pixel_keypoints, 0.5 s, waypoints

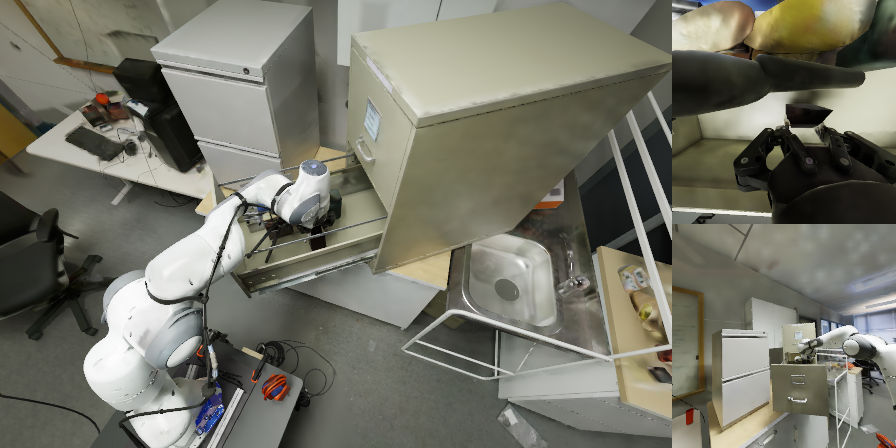R -75 31 1030, -5 52 85, 94 -26 21, 50. Camera 1224, 0 -56 -83

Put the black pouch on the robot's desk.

R481456312478479352488478340
